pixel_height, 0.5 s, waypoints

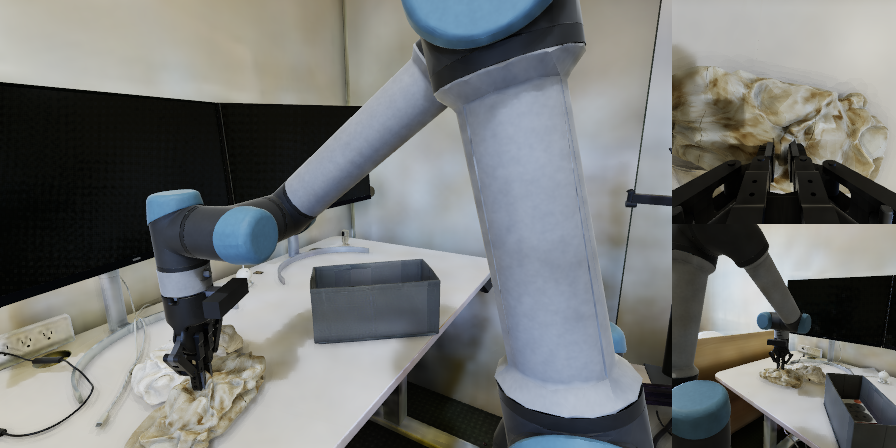R -236 368 521, 1 100 0, -21 0 -98, 11. Camera 441, -1 23 97, 100 5 0

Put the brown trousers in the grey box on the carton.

R261251253500540501489
